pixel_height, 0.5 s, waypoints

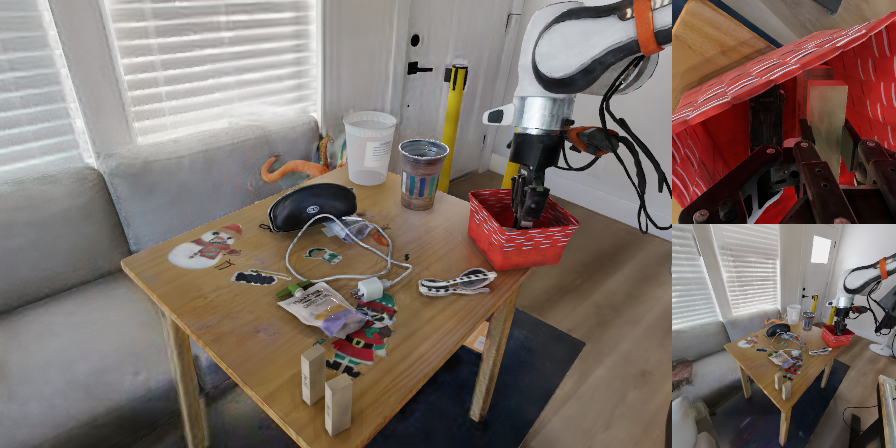R 318 397 625, -4 96 -28, -17 -28 -94, 24. Camera 445, 1 52 85, 100 -1 0

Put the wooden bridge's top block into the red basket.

R519237038503500500476
